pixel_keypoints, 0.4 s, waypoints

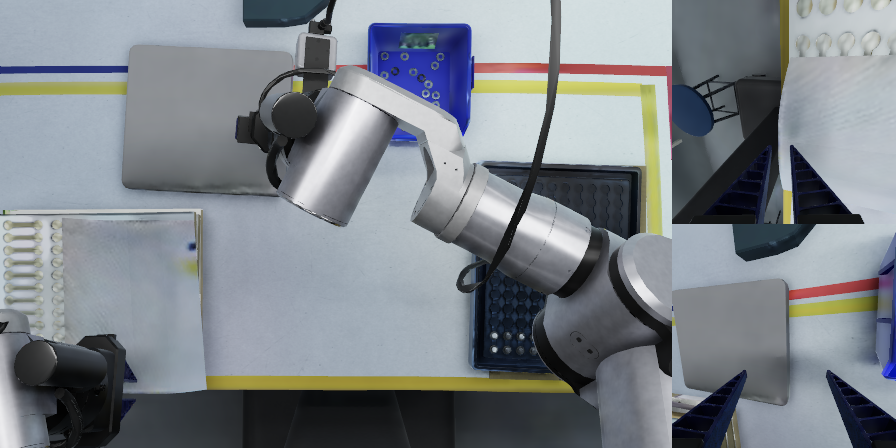R -52 -119 777, -21 -26 94, 97 7 24, 90. L -262 211 775, 2 27 96, -2 -96 27, 23. Camera 848, -2 -2 -100

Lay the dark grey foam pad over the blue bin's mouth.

R476378499418353500499367499 L237734430283700444279775438
